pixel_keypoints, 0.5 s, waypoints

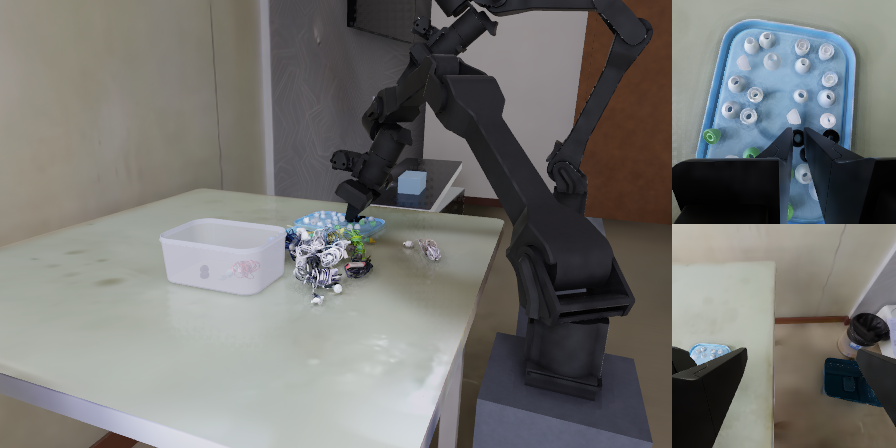R 162 -318 1098, -69 53 50, 43 -25 87, 86. L 31 -18 997, -42 79 45, 37 -30 88, 8. Camera 280, 0 -96 -28

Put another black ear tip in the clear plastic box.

L546391485522467485519471490
